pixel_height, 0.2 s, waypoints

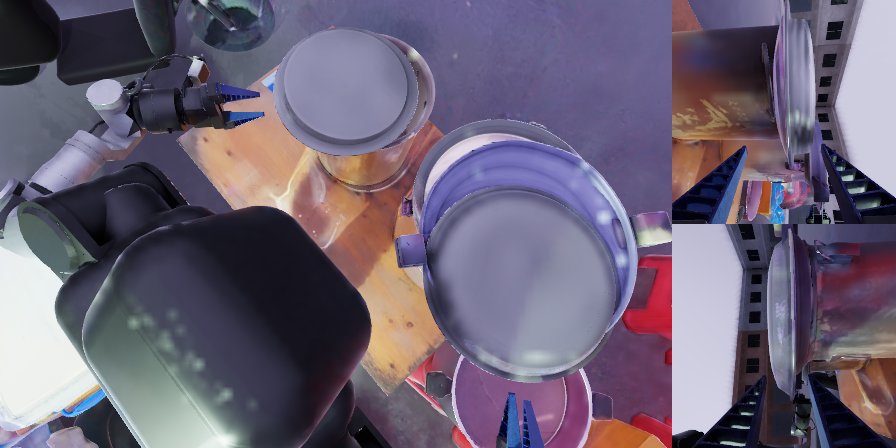R 275 570 -144, 11 0 99, -1 100 0, 43. L -168 678 419, 98 8 18, 8 -100 -2, 76. Camera 958, 0 97 22, 100 0 0

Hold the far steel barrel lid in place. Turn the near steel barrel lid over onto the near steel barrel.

R521404387500500500499 L259104279498499498499
